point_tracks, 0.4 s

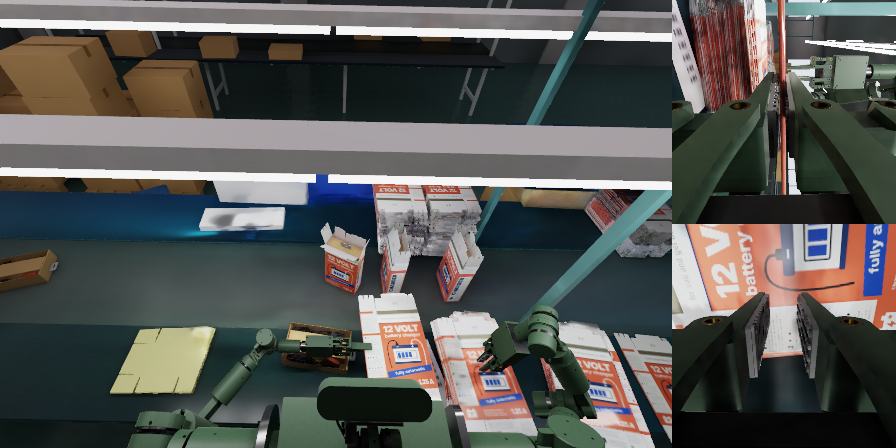R 489 465 1022, -11 68 72, -4 72 -69, 19. L 109 432 1075, 100 3 2, 3 -69 -72, 4. Camera 1292, 1 -69 -72
0: (501.0, 349.9, 0.935)
1: (481.5, 357.8, 1.035)
2: (484.9, 370.1, 1.008)
10: (333.0, 346.9, 1.072)
11: (367.6, 346.1, 1.066)
12: (366.9, 348.8, 1.083)

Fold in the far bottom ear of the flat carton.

0: (488.0, 339.6, 0.945)
1: (459.5, 345.2, 1.042)
2: (458.2, 355.7, 1.012)
10: (300.5, 347.9, 1.050)
11: (335.4, 342.7, 1.061)
12: (335.0, 345.2, 1.076)
